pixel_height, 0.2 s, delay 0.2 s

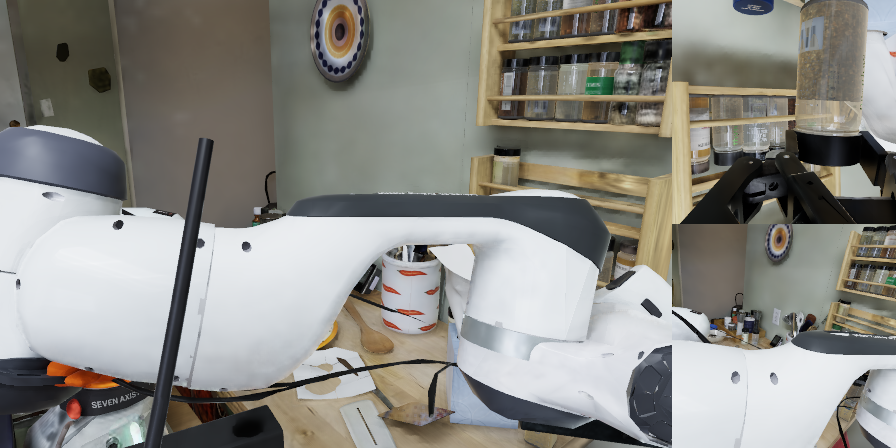R 286 292 601, 18 29 94, -98 -3 20, 48. Camera 542, 0 26 96, 100 0 0

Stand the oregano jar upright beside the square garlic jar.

R529382137500502496460
